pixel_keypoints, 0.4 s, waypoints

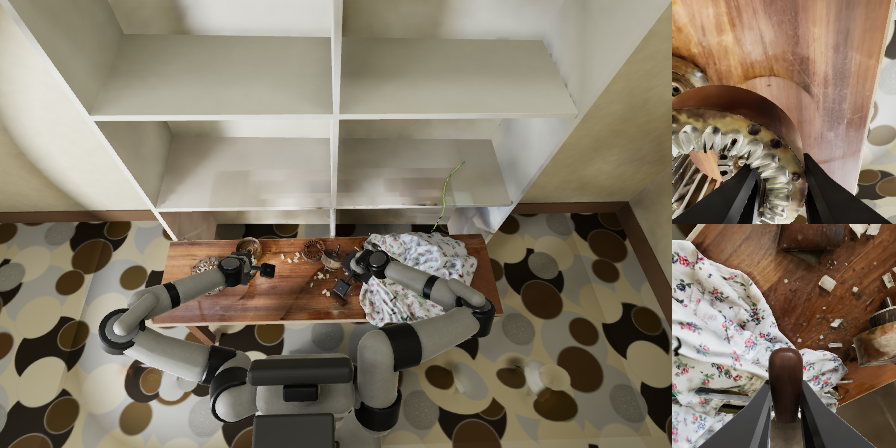R 78 171 1297, 4 42 91, -78 -55 29, 17. L -310 172 1266, -14 42 90, -6 90 -43, 26. Camera 1342, 1 -51 -86

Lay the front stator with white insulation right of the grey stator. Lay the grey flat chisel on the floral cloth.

R531553501532572504528568499 L406560507408583510410574502
